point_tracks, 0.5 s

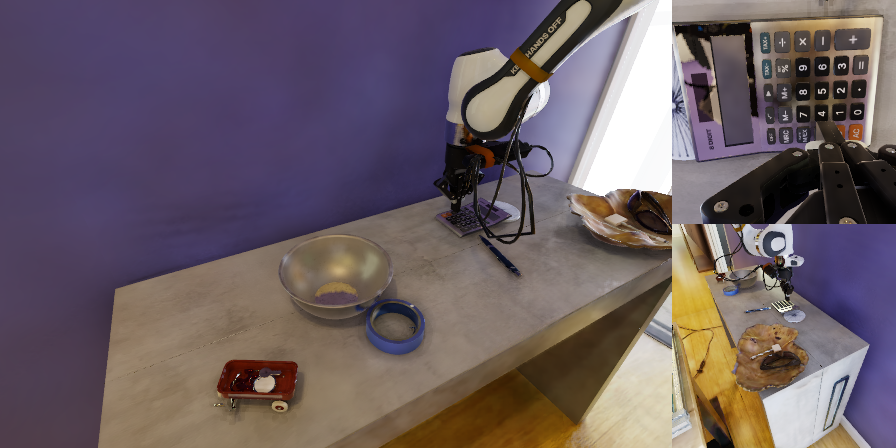R 296 -44 825, 8 83 55, -93 26 -26, 0. Camera 443, -3 -85 -53
0: (461.8, 160.9, 0.759)
1: (459.2, 205.3, 0.828)
2: (452.3, 207.3, 0.823)

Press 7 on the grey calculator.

0: (469.7, 161.9, 0.758)
1: (466.2, 206.5, 0.826)
2: (459.4, 208.6, 0.821)
